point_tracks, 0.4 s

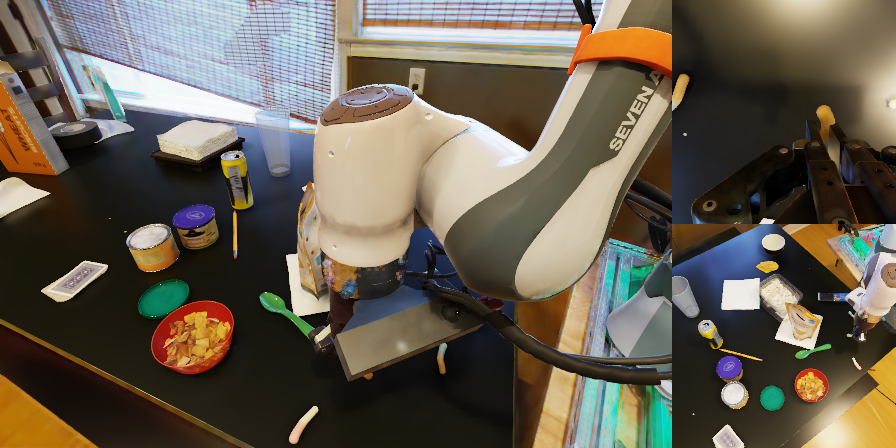R 35 183 452, 3 80 59, -92 25 -29, 10. Camera 479, -3 -80 -59
0: (363.0, 300.9, 0.381)
1: (371.9, 356.7, 0.456)
2: (351.4, 365.1, 0.448)

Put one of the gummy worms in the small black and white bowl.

0: (373.9, 250.7, 0.369)
1: (377.9, 317.8, 0.443)
2: (363.9, 323.1, 0.437)
